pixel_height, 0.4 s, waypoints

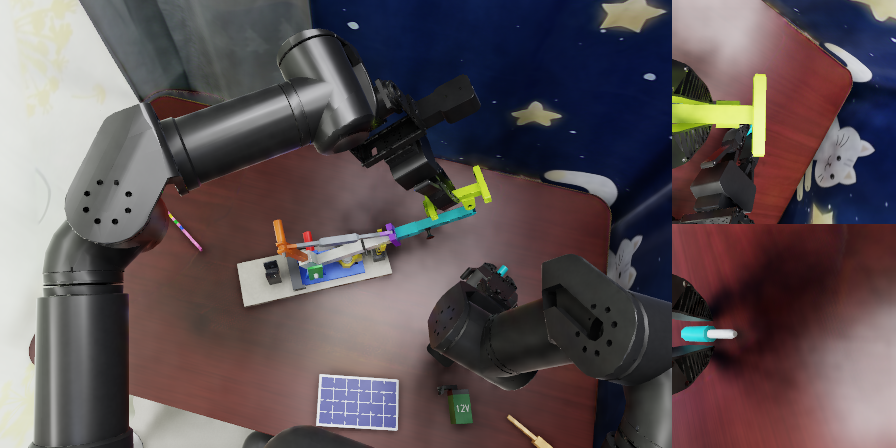R 301 950 257, 41 79 45, -74 0 67, 20. L 178 769 342, 59 79 -17, 12 -29 -95, 16. Camera 969, 0 93 36, 100 0 0

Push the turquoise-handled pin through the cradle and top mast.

R500274021487499512501 L448196201500500500484
